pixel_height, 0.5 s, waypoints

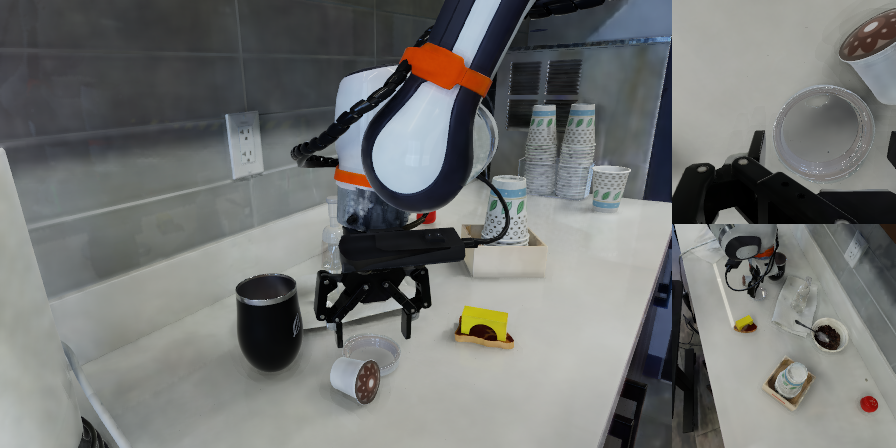R 36 335 514, -1 100 -1, -98 -1 -18, 88. Camera 368, -1 31 95, 100 4 0

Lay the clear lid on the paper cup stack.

R368360001502501499499
